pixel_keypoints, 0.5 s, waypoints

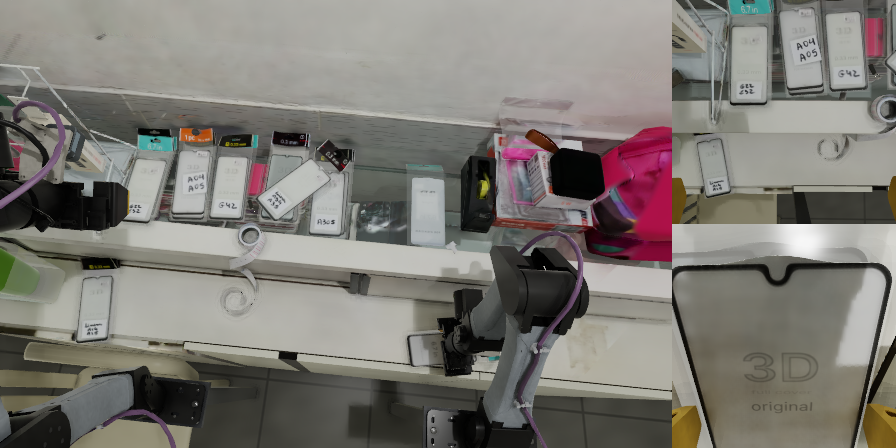R 270 297 1027, -2 37 93, 7 93 -37, 74. L -367 -40 622, 2 -14 99, 100 9 -1, 93. Camera 879, 1 -36 -93

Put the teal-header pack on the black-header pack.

R626676500607649503616721496 L188471500
